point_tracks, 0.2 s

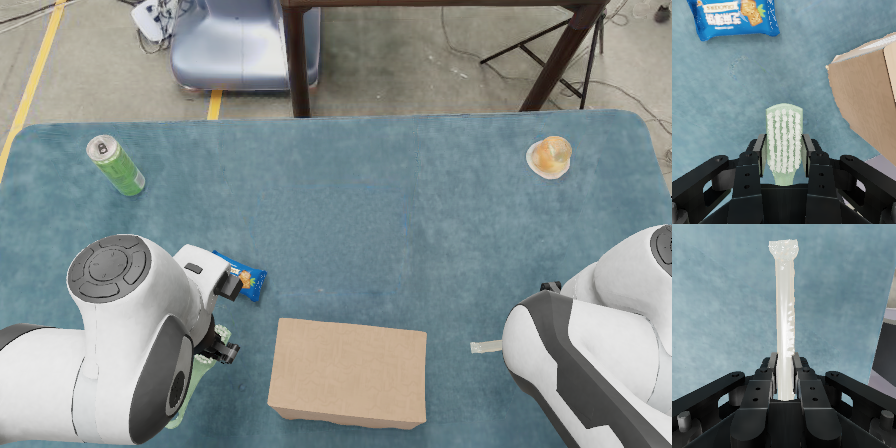R 318 172 704, 1 44 90, 13 89 -44, 12. L -191 183 689, 1 45 89, 91 37 -19, 30. Camera 864, 1 -40 -91
0: (581.5, 316.6, 0.597)
1: (541.1, 326.7, 0.712)
2: (547.9, 347.8, 0.697)
10: (183.4, 326.7, 0.581)
11: (222.2, 353.9, 0.684)
12: (193.5, 339.6, 0.693)

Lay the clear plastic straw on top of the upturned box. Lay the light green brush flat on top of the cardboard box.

0: (614.7, 312.6, 0.545)
1: (563.3, 324.3, 0.660)
2: (572.9, 346.6, 0.646)
10: (208.5, 349.2, 0.526)
11: (240.2, 374.9, 0.629)
12: (218.6, 356.7, 0.639)
